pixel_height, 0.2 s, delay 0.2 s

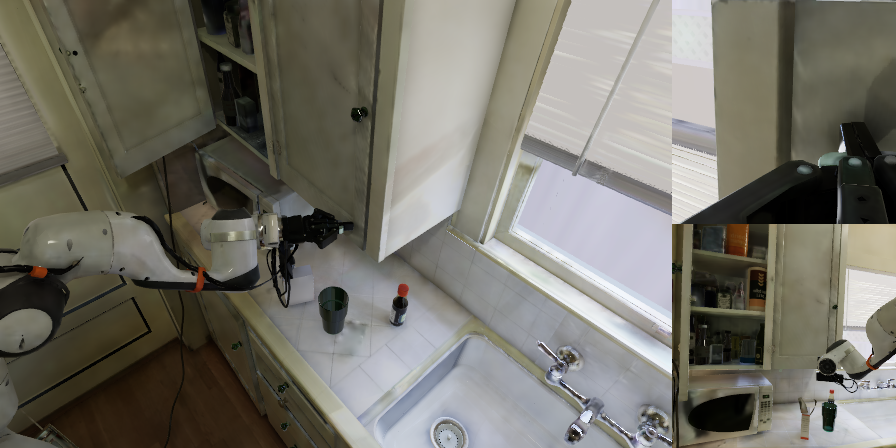R 31 689 744, 99 5 14, -14 0 99, 0. Camera 1098, 0 68 74, 100 0 0

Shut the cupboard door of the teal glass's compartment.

R338230403501500501540
